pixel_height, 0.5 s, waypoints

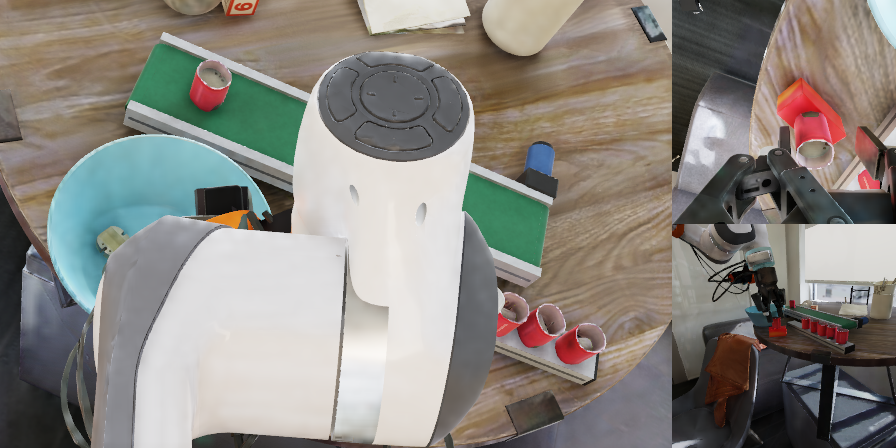R 217 649 238, 23 97 1, -8 1 100, 54. Camera 711, 28 85 45, 95 -31 0

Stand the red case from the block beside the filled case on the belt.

R351352061501501496499
